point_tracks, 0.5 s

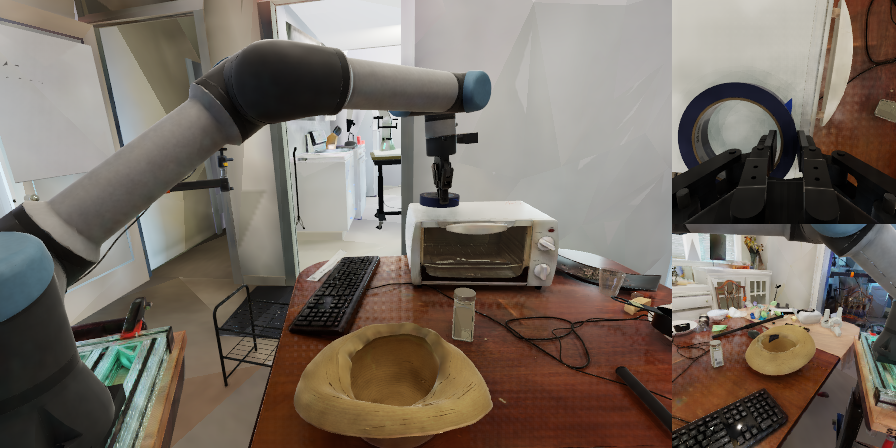R 285 -75 905, 11 97 24, -5 24 -97, 19. Camera 455, -5 -96 -28
0: (441.2, 150.1, 0.876)
1: (440.9, 194.7, 0.924)
2: (444.7, 197.1, 0.886)

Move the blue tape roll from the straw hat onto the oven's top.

0: (440.9, 153.1, 0.880)
1: (441.4, 197.9, 0.918)
2: (443.4, 199.2, 0.898)
